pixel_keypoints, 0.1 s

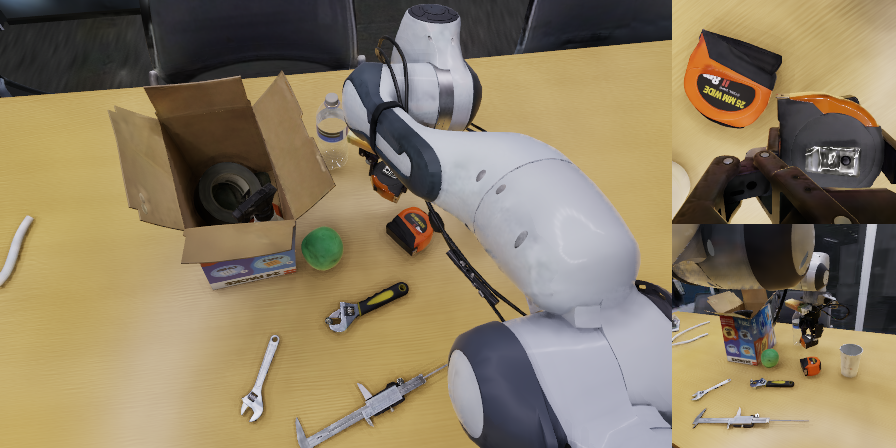R 103 -85 912, -9 59 81, -86 -45 23, 70. Camera 866, 0 -46 -89

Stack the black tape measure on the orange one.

R592385478588461486564444475
